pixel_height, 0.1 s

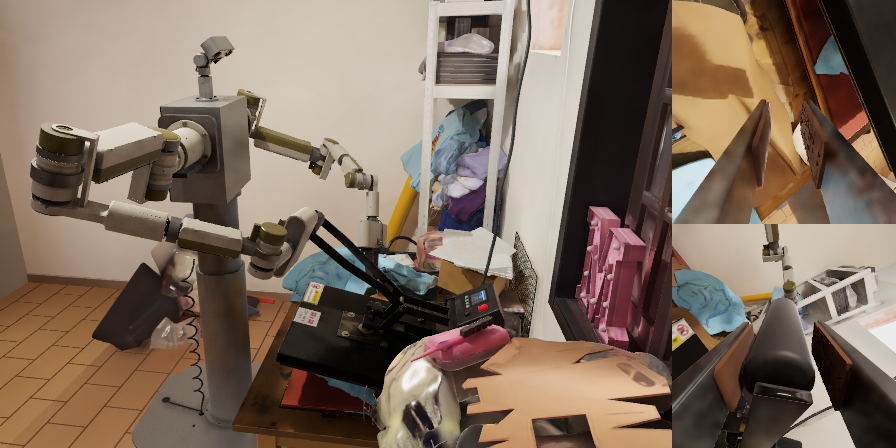R -62 441 1191, 27 6 96, 42 -90 -6, 42. L 113 718 1496, -2 89 -45, -52 -40 -76, 22. Camera 905, 0 34 94, 100 0 0

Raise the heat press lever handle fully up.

R308231451500501497499 L372275187500500500501
